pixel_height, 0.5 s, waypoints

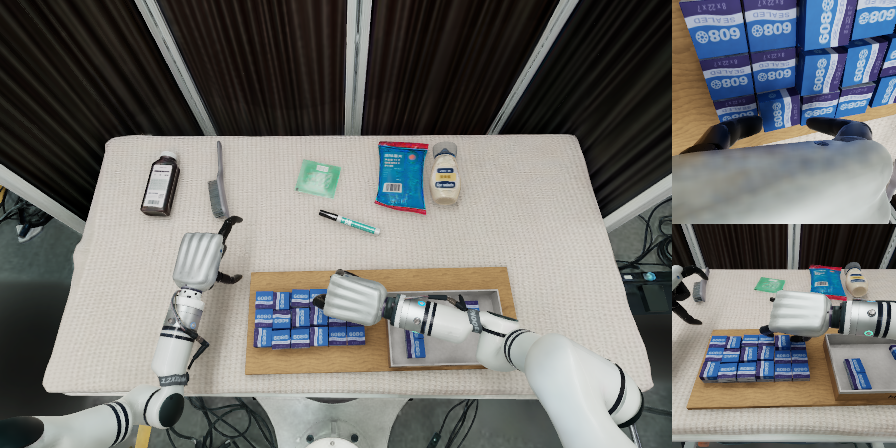R 5 819 193, -25 93 26, -96 -26 0, 38, tips -3 95 121, -14 130 140, -19 78 87, -34 80 74, -52 78 70. L -196 783 283, 56 72 41, 5 -52 85, 105, tips 9 67 142, 20 161 140, 24 79 86, 38 78 74, 53 77 64. Camera 873, 0 92 40, 100 0 0

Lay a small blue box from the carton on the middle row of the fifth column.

R426325090500494469533t498492509i500511501l500500500 L238249090500500500501t500500500l500500500
